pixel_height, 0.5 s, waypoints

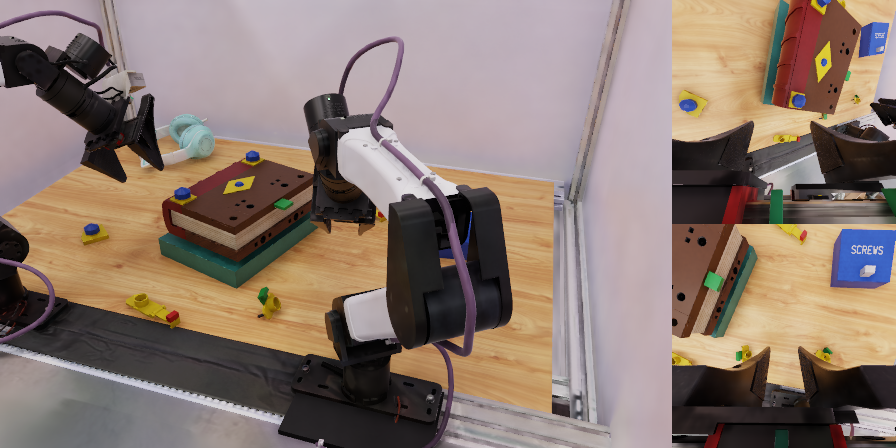R 13 472 779, 8 71 70, 99 2 -13, 44. L -338 439 914, 52 76 39, 85 -41 -33, 89. Camera 623, 0 52 86, 100 0 0

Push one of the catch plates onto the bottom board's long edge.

R323235135492445493501
